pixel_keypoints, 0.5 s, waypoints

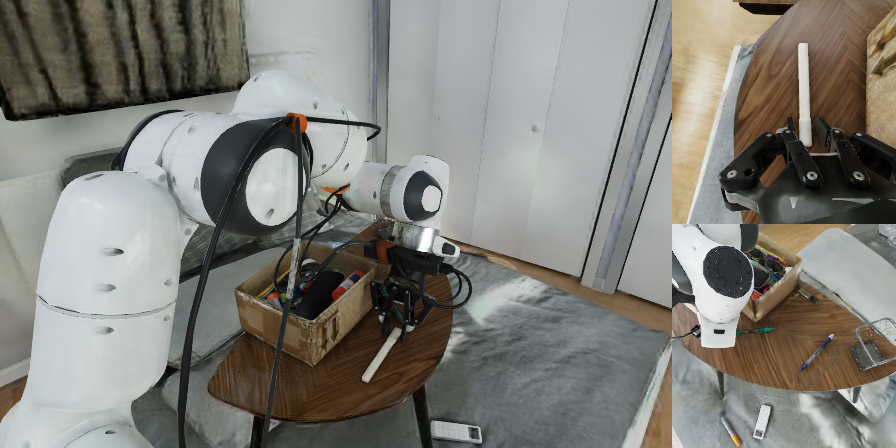R 116 216 808, -20 98 4, -85 -20 49, 37. Camera 583, -5 -89 -45

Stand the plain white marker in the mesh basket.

R570577502562666513553661491
